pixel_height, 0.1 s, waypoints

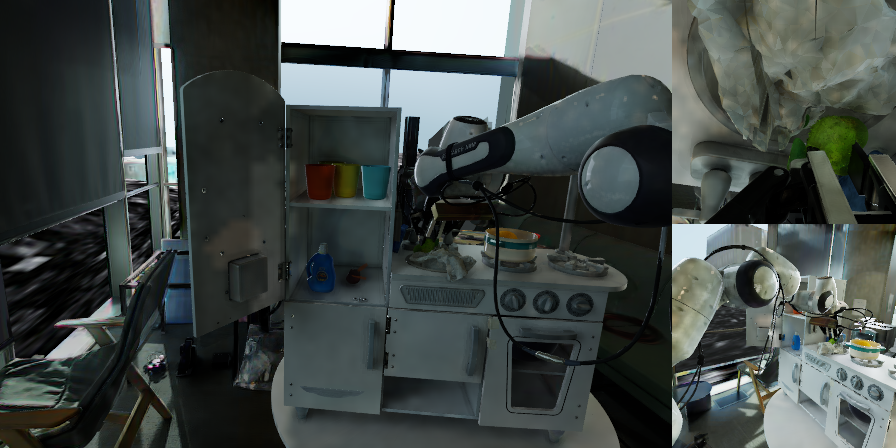R 249 265 993, -9 89 44, -98 -1 -19, 25. Camera 313, 1 22 98, 100 -3 0

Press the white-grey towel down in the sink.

R427251022497499500475
